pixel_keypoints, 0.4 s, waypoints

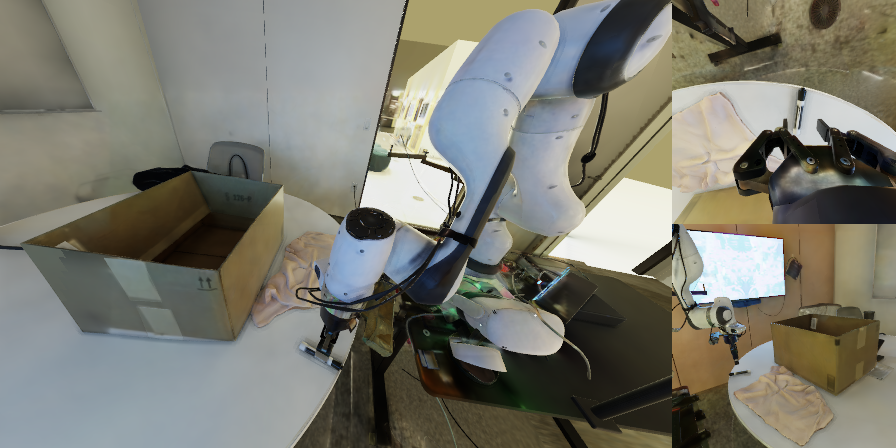R -19 275 446, -20 82 54, -33 46 -82, 54. Camera 553, 14 -84 -53

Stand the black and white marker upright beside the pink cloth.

R503668570498679563485728562
